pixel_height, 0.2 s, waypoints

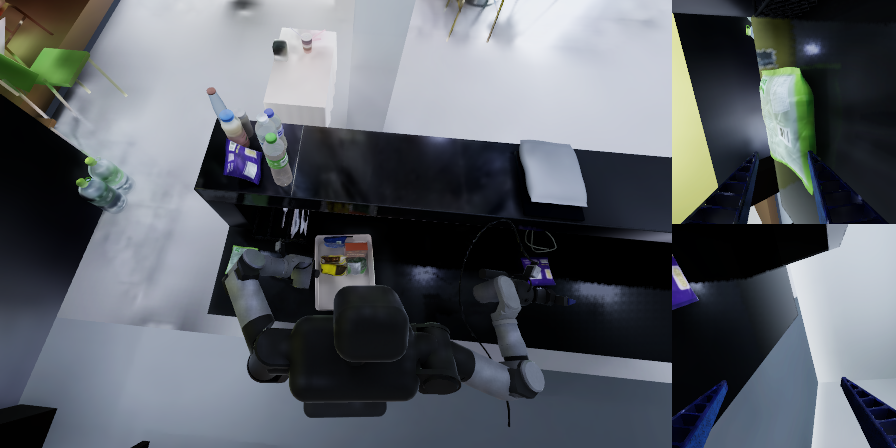R 817 1025 112, 96 27 0, 26 -93 -27, 102. L -347 1222 284, -82 50 28, 48 87 -15, 48. Camera 1281, 1 93 36, 100 -1 0

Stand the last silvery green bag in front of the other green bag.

R558298257499500500501 L256264041499501499501
